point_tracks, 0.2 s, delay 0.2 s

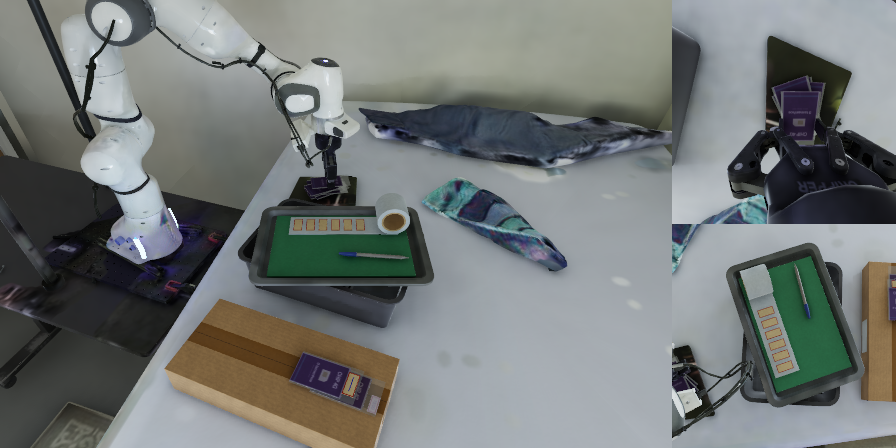R -18 -133 1178, 1 77 64, -14 -63 76, 56. Camera 714, 0 -77 -64
0: (329.1, 143.7, 1.101)
1: (331.7, 186.8, 1.149)
2: (328.5, 173.0, 1.207)

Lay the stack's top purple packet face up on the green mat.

0: (324.0, 127.8, 1.001)
1: (325.6, 174.2, 1.054)
2: (323.5, 162.7, 1.100)
